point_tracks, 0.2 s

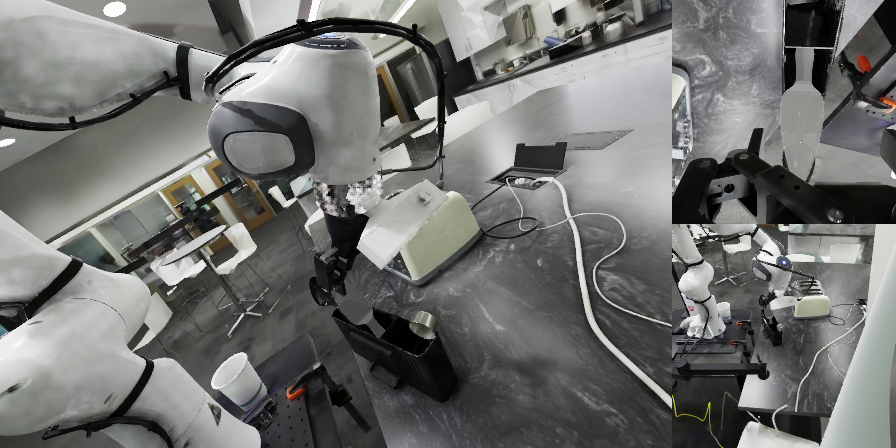R 40 87 478, 14 73 67, -68 56 -47, 88. Camera 473, -48 -83 -30
0: (352.0, 223.3, 0.398)
1: (378.4, 255.5, 0.503)
2: (337.9, 296.2, 0.453)

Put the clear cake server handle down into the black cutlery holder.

done
